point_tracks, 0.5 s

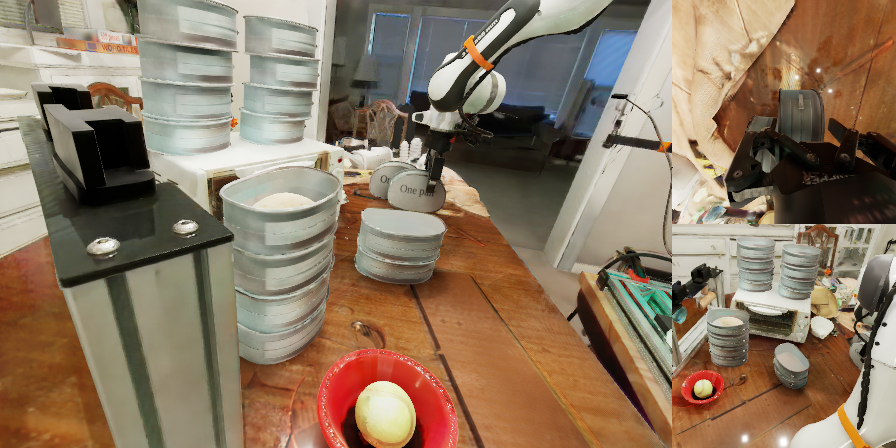R 265 -105 941, -11 90 43, -14 41 -90, 88. Camera 363, 10 -89 -44
0: (437.9, 146.3, 0.890)
1: (425.7, 182.1, 0.990)
2: (429.8, 193.9, 0.893)

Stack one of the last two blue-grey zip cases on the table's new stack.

0: (426.7, 137.2, 0.887)
1: (416.0, 174.0, 0.988)
2: (419.0, 185.1, 0.891)
